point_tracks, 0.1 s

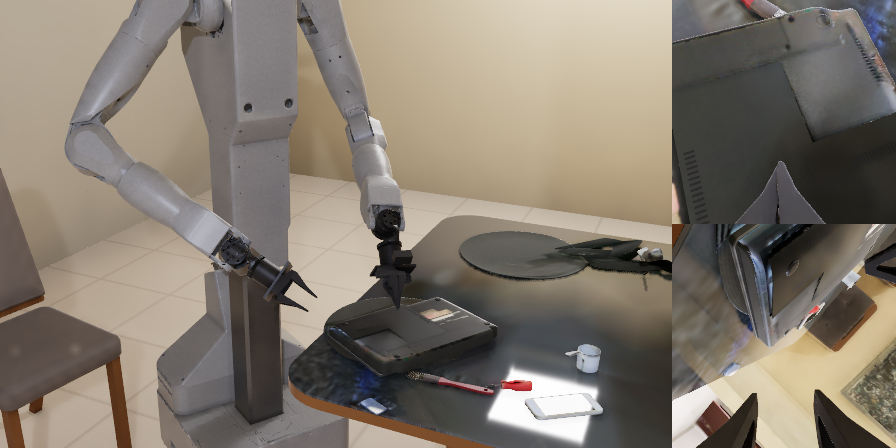R -64 182 1806, 83 54 -15, 56 -82 15, 35. L 148 193 1859, 10 92 -39, -98 2 -22, 0. Base. Camera 907, 0 -94 -34
0: (266.7, 273.6, 1.824)
1: (301.9, 311.5, 1.802)
2: (315.1, 291.9, 1.810)
10: (391.0, 257.8, 1.906)
11: (393.5, 304.4, 1.857)
12: (401.5, 304.1, 1.861)
base: (0.000, 0.000, 0.000)

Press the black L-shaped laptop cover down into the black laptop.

0: (266.7, 273.6, 1.824)
1: (301.8, 311.6, 1.802)
2: (315.2, 291.8, 1.810)
10: (389.7, 264.7, 1.901)
11: (393.9, 311.9, 1.856)
12: (401.9, 311.2, 1.860)
